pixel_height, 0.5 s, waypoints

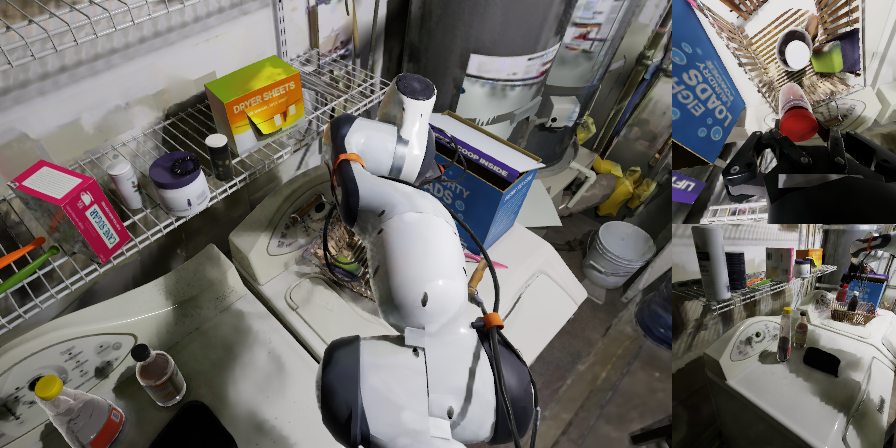R 80 694 724, -13 95 29, -88 2 -47, 65. Camera 908, 0 75 66, 100 0 0

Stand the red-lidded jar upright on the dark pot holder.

R316242244495501501460
